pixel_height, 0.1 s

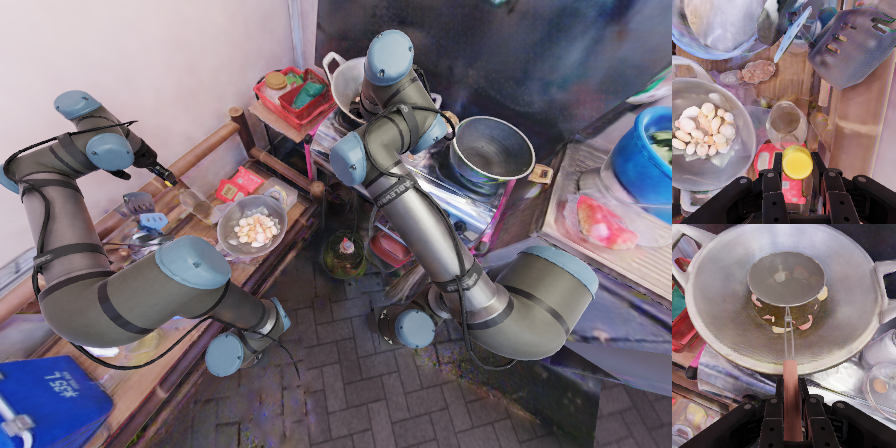R 132 466 541, 13 84 53, 97 -1 -23, 17. L -572 679 444, 1 100 0, -88 1 47, 32. Camera 984, 5 92 39, 100 -5 0

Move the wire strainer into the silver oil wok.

R371122513500500500483 L170180305500500500468
